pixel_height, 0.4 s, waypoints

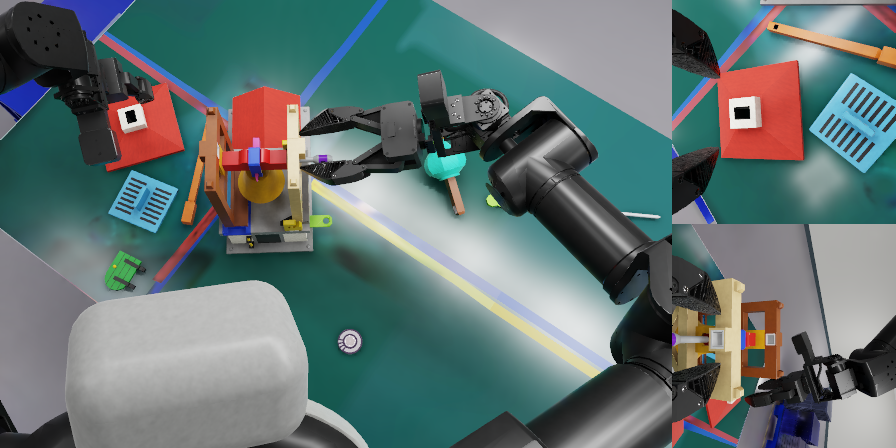R -43 860 371, -97 26 -4, -4 0 100, 49. L -366 1002 516, -7 97 25, -97 -1 -23, 69. Camera 1114, 0 96 29, 100 0 0

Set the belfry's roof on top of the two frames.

R306150254500500500501 L124109095501495499499
